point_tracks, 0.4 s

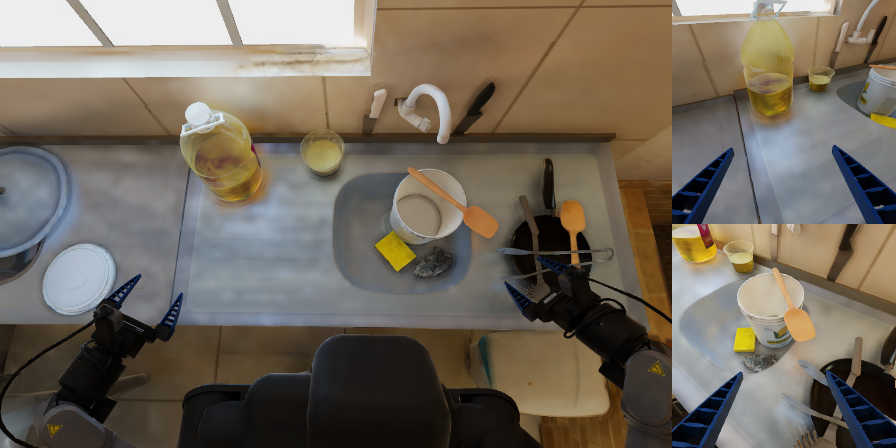R 420 111 840, -43 -48 76, 82 -56 11, 91. L -386 141 824, 38 -77 51, 92 36 -13, 101. Camera 999, -3 -30 -95
0: (575.6, 309.4, 0.749)
1: (506.6, 288.7, 0.834)
2: (544.9, 259.8, 0.847)
10: (121.0, 340.6, 0.763)
11: (182.2, 300.1, 0.816)
12: (134.2, 278.5, 0.832)

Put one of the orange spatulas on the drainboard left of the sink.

0: (547.3, 244.8, 0.796)
1: (489.3, 239.7, 0.885)
2: (502.4, 218.0, 0.892)
